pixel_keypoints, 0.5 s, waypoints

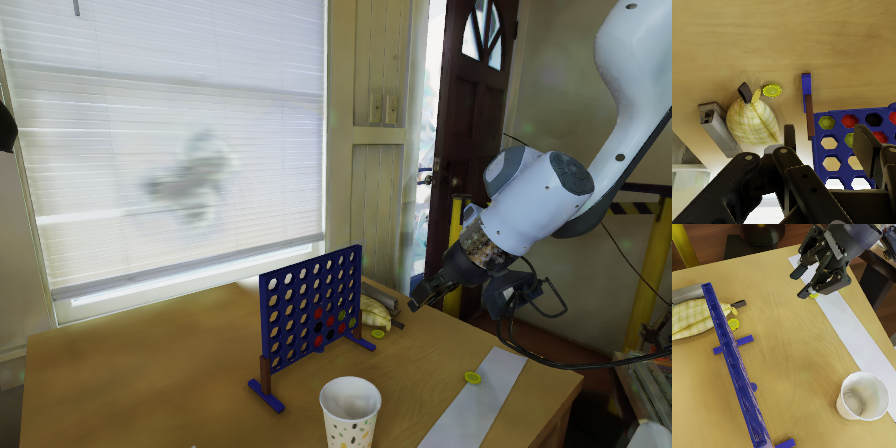R 167 150 669, -40 64 66, -78 15 -61, 46. Camera 479, 1 -97 -25

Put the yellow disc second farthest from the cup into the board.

R647620615646692533628707545
